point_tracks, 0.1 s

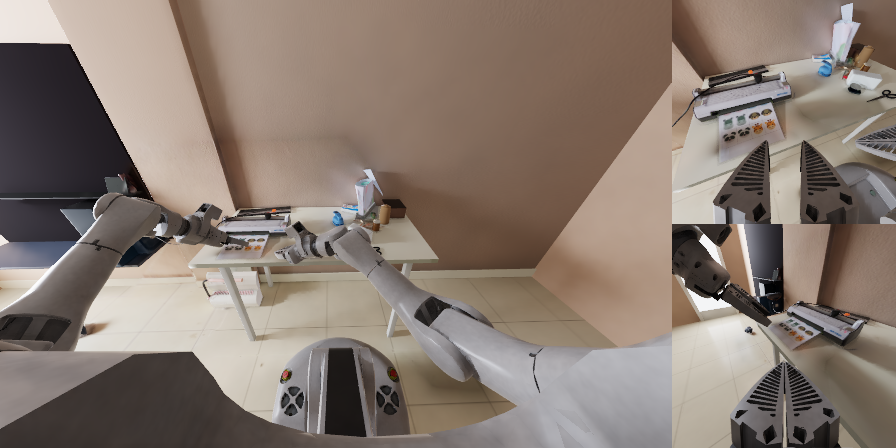R -237 120 761, -74 21 64, 51 -44 74, 0. L -397 77 772, 22 28 93, 95 16 -27, 57. Base. Camera 614, 0 -86 -51
0: (295.5, 250.1, 0.684)
1: (275.7, 255.0, 0.753)
2: (279.3, 252.2, 0.768)
10: (215.4, 236.1, 0.660)
11: (247.0, 244.5, 0.762)
12: (231.8, 240.9, 0.783)
base: (0.000, 0.000, 0.000)

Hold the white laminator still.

10: (215.4, 236.1, 0.660)
11: (247.0, 244.5, 0.761)
12: (231.8, 240.9, 0.783)
base: (0.010, 0.000, 0.001)
